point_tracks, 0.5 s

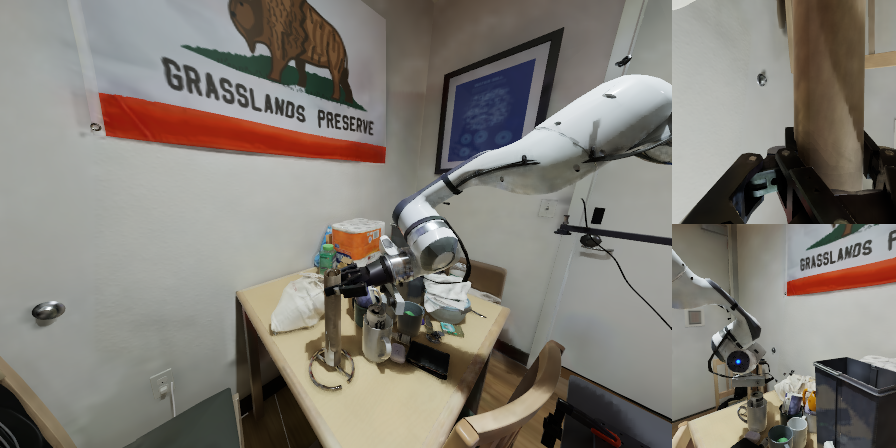R -20 168 519, -96 28 -1, 6 20 -98, 47. Camera 533, 1 -98 -21
0: (371.3, 273.8, 0.519)
1: (328.1, 280.5, 0.551)
2: (328.8, 293.4, 0.486)

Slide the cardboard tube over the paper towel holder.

0: (372.1, 275.4, 0.519)
1: (328.3, 278.9, 0.563)
2: (329.5, 297.6, 0.470)
